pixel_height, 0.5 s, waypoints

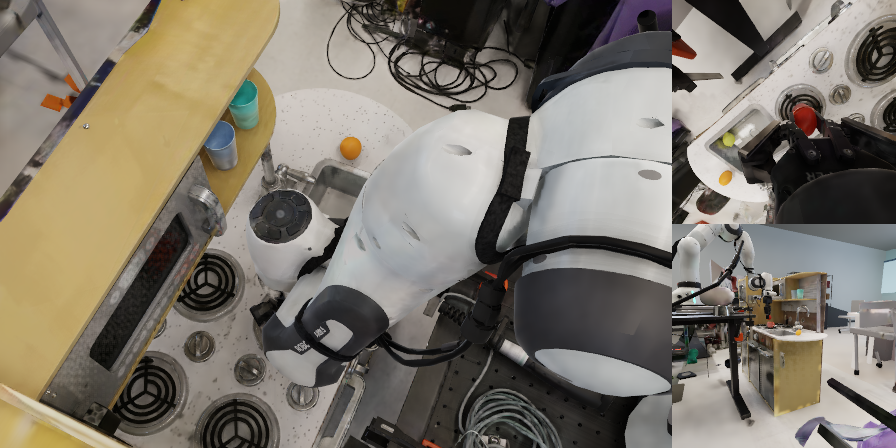R -57 945 319, 1 100 1, -86 1 -51, 38. Camera 1045, 0 89 45, 100 0 0

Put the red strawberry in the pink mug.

R293310079501504502462
